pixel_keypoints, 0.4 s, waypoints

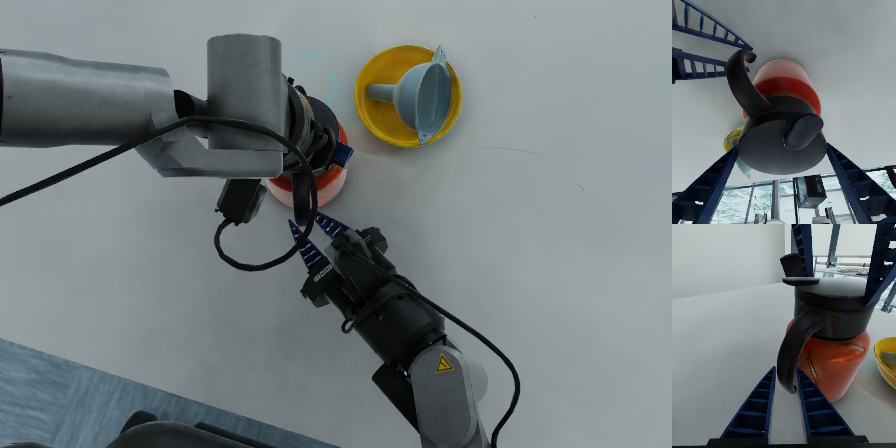R -42 -3 1029, -63 -65 42, 75 -65 14, 22. L -46 -110 966, 12 -1 99, -87 -48 9, 96. Camera 1104, 0 -20 -98

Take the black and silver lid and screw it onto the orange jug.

R527590500462504501474489499 L435337501438315502488414496
